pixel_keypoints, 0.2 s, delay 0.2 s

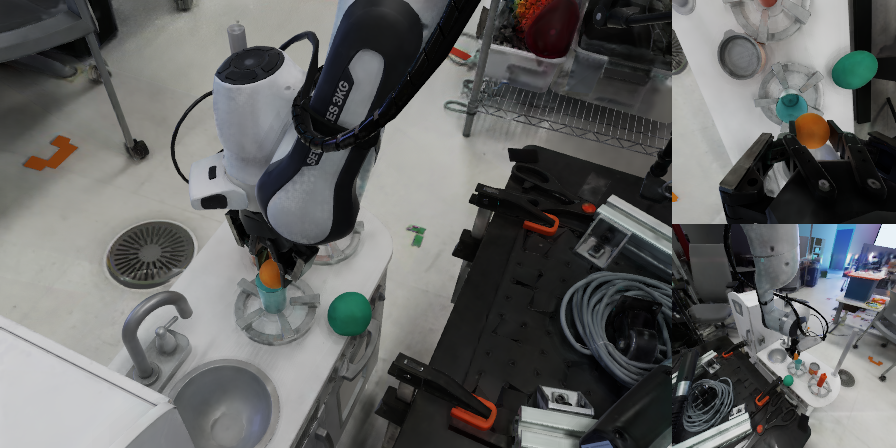R -87 66 853, 0 65 76, 80 46 -39, 42. Camera 820, 0 -65 -76

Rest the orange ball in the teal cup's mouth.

R426479525428557513439567532
